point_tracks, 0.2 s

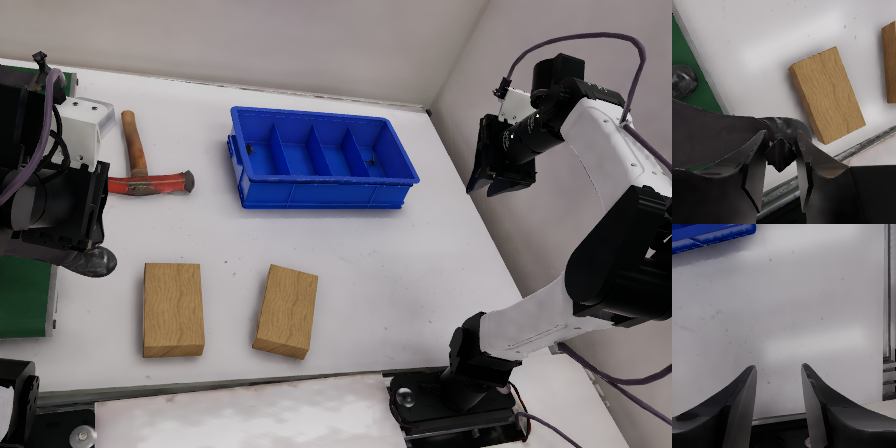R 242 -65 902, -31 22 93, 95 13 29, 36. L -291 5 636, 4 -3 100, 98 21 -3, 21. Camera 715, 30 -65 -69
0: (528.2, 161.1, 0.791)
1: (467.2, 181.9, 0.894)
2: (496.5, 187.1, 0.910)
10: (24.4, 233.0, 0.517)
11: (103.7, 232.4, 0.636)
12: (70.2, 224.9, 0.637)

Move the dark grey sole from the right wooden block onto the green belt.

0: (528.2, 161.0, 0.791)
1: (467.0, 181.7, 0.894)
2: (496.6, 187.0, 0.910)
10: (-1.5, 232.9, 0.508)
11: (53.9, 222.0, 0.627)
12: (35.2, 221.3, 0.624)
